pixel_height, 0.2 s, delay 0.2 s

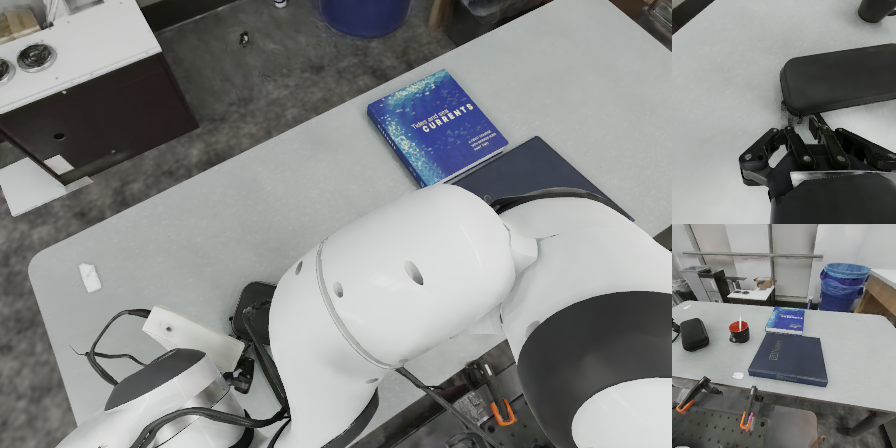R -174 739 79, 22 86 46, 92 -2 -40, 28. Camera 768, 0 92 39, 100 0 0

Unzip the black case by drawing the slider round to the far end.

R237347020499501501499
